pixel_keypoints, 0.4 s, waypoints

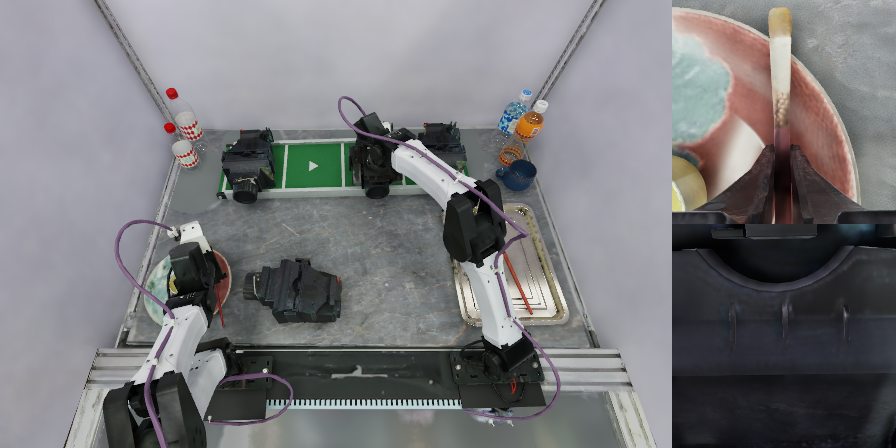R 111 -125 973, 2 -1 100, 100 -4 -2, 78. L -325 107 886, -27 -33 90, 93 -32 16, 7. Camera 853, -3 -50 -87

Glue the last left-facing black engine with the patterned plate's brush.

R543429508519438507557436507 L338578382359553406349555408
